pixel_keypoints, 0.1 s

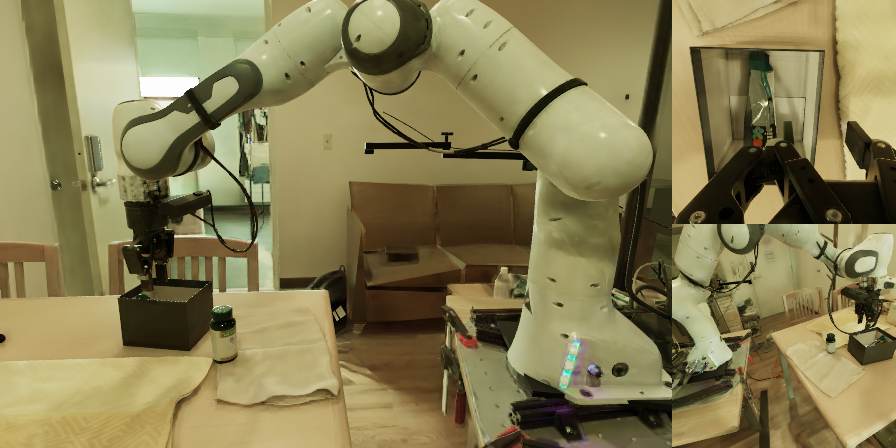R -366 116 804, 0 97 23, -12 23 -97, 48. Camera 447, 0 -97 -23

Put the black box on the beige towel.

R309501498324579497305598497
